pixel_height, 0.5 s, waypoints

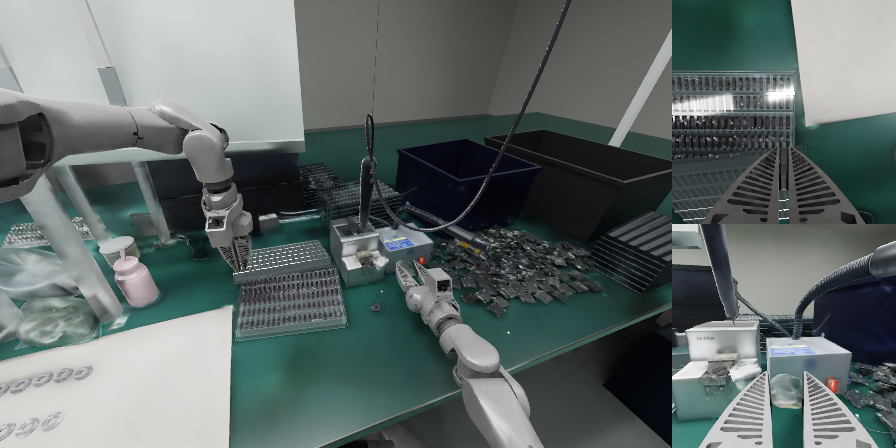R 209 551 608, -15 15 98, 99 -1 15, 43. L -257 492 547, -1 100 5, -99 0 -15, 8. Base. Camera 640, 0 55 84, 100 0 0

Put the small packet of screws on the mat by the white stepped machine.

R405292024488508499497 L241266148500500500501 B500500500
